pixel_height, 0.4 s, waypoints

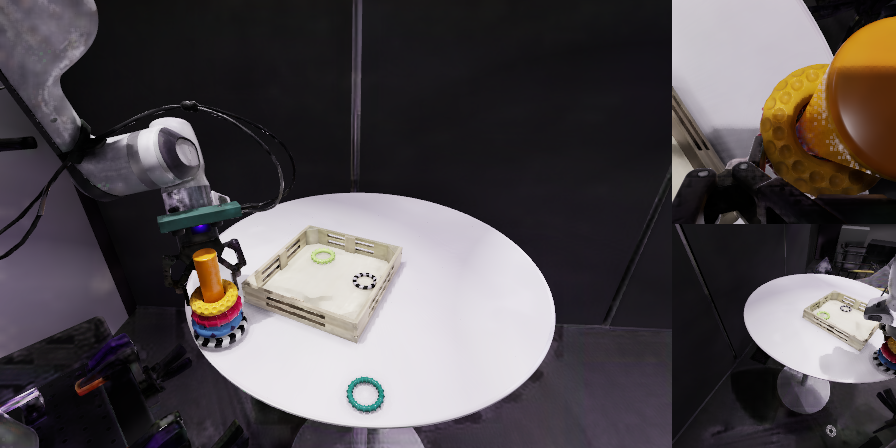R -244 448 515, 21 89 -41, -88 0 -47, 88. Camera 528, 0 48 88, 100 1 0

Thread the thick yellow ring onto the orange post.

R212295081500500500501
